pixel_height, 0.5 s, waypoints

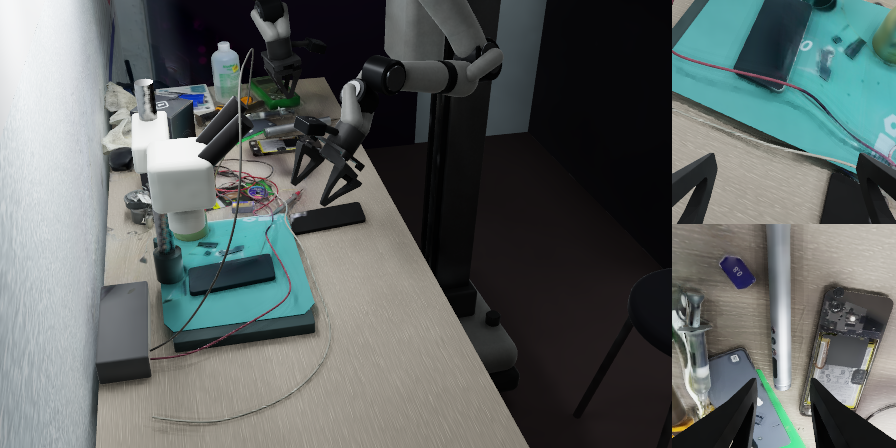R -117 721 1729, 12 99 4, 40 -1 -92, 34. L -46 699 1222, -57 71 -42, -60 0 80, 89. Base. Camera 830, 0 53 85, 100 0 0

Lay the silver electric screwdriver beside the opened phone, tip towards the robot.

R287091109501500500502 L311189131500500500500
